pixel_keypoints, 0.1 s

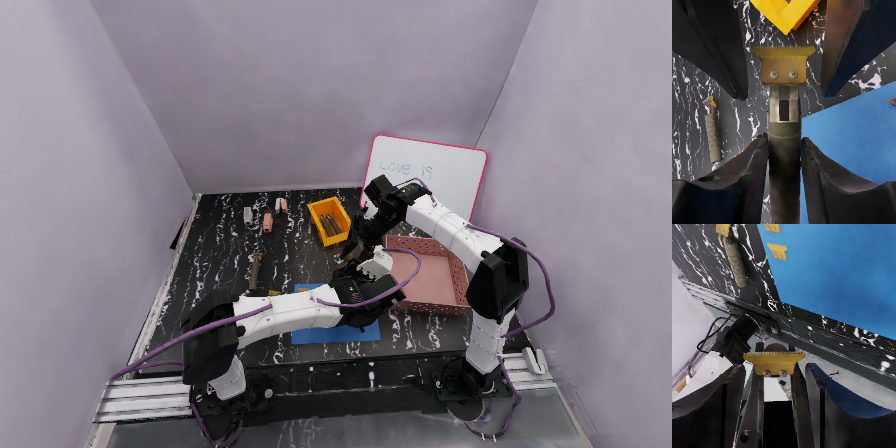R 44 93 754, -58 58 56, 81 48 34, 45. L 17 140 744, -13 -42 90, 78 52 35, 22. Camera 826, 1 -64 -76

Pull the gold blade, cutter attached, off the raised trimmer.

R544514501507543502523556499 L513621500509578494503574505
